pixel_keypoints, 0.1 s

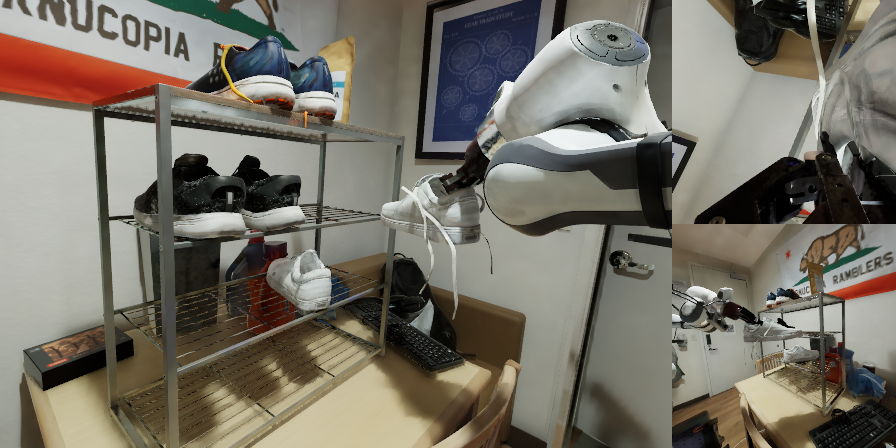R 228 -62 636, -8 32 95, -91 36 -19, 10. Camera 541, 6 -98 -16

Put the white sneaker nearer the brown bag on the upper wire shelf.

R630369549606415540598420544
